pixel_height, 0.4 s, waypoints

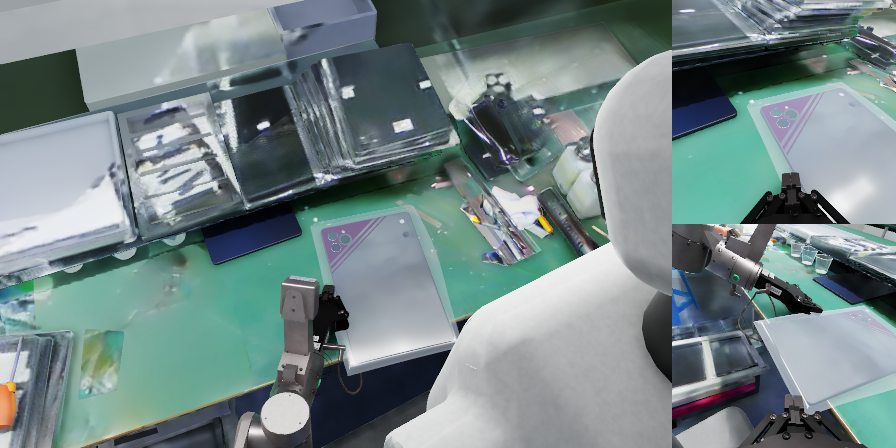R 196 808 278, -91 37 20, 17 -12 98, 0. L -11 832 384, 23 36 90, 97 -12 -20, 0. Camera 846, 0 85 52, 100 0 0

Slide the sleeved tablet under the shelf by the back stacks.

R469350038500500500501 L336289014500501499501
